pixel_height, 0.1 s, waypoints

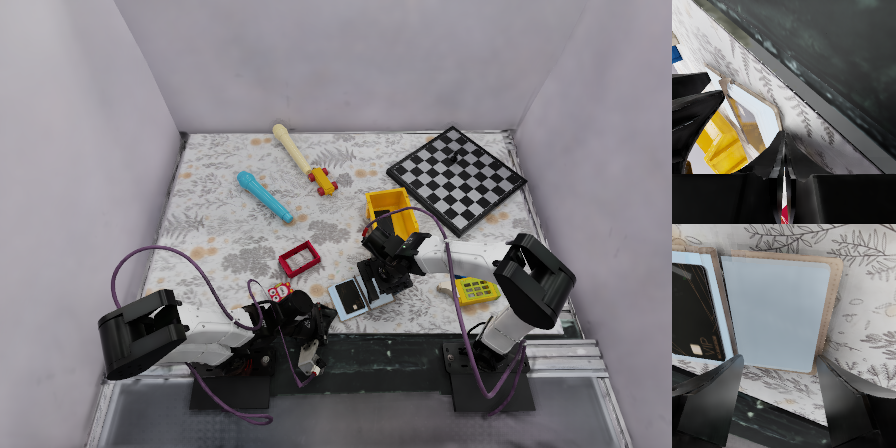R 115 932 360, -24 96 14, 90 16 40, 65. L -13 942 306, 73 67 12, -66 74 -10, 0. Camera 953, 0 85 53, 100 1 0

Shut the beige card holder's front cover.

R380294028497498501499 L333316009499501500500
